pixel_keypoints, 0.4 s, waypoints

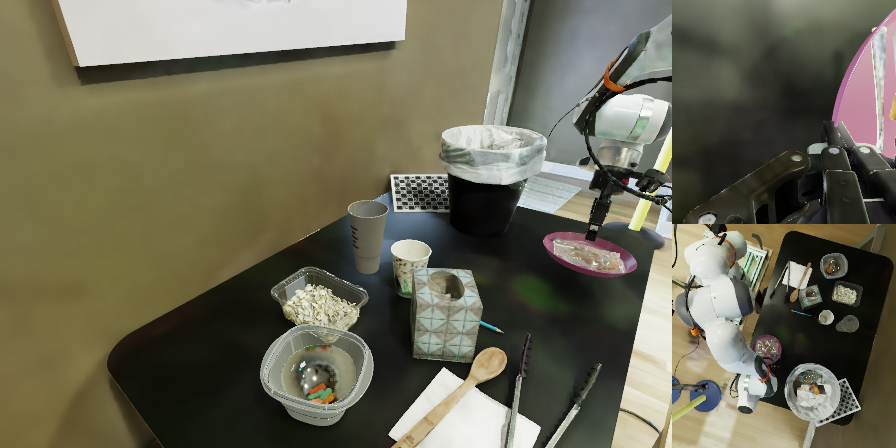R 644 31 926, -27 96 7, -52 -9 -85, 2. Camera 553, -3 -89 -46

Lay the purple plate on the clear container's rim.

R742428359726507356725507362
